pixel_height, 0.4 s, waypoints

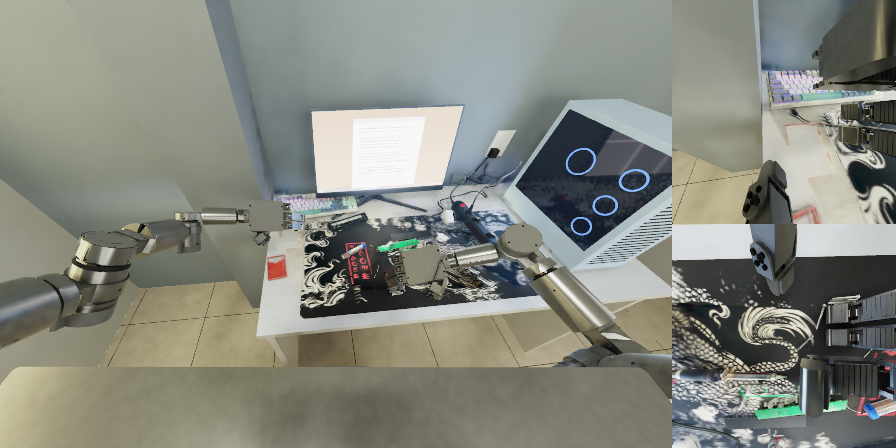R 253 658 359, 27 96 8, 83 -19 -53, 59, tips -60 -58 142, -73 -123 140, -51 -145 139, -6 -90 64. L -198 611 556, -22 90 38, 82 -4 57, 88, tips -60 65 140, -78 163 130, -56 190 129, -11 105 32. Base. Camera 686, 1 72 69, 100 -1 0

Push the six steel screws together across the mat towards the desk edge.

R415288027500500500503t500500500i500501500m500500500r500500500 L280229075500500500503r500500500 B500500500
